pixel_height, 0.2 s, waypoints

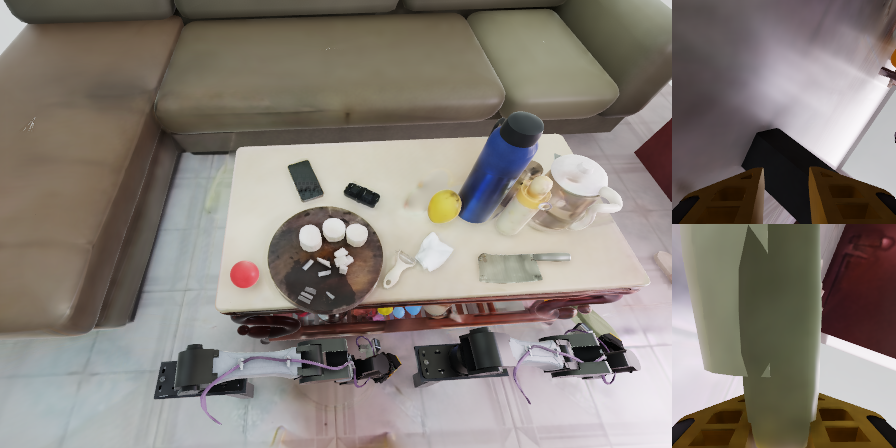R 918 1126 230, 75 41 51, 21 -89 40, 16. L 205 1219 167, 78 61 16, 49 -74 46, 19. Camera 1290, 0 85 53, 100 0 0

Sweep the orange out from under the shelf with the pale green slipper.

R608345152497506504484 L396366072500500500499
